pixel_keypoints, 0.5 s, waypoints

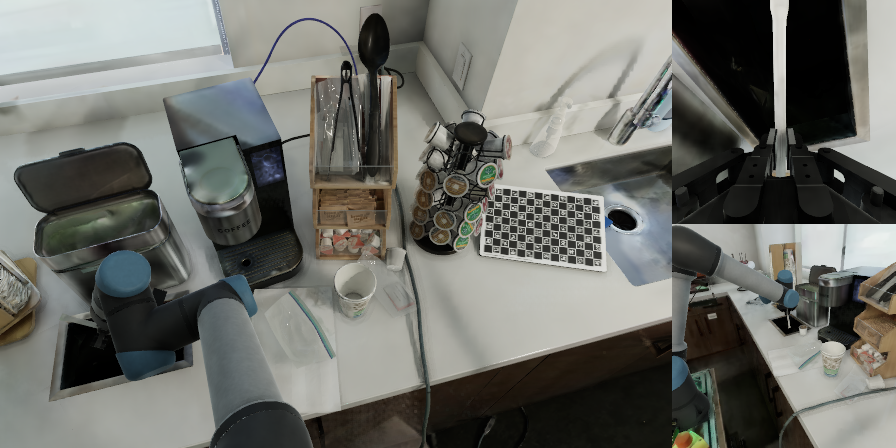R -469 210 883, -49 47 74, -11 81 -58, 8. Camera 912, -1 -59 -80

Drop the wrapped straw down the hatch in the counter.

R281631521277651516273666520
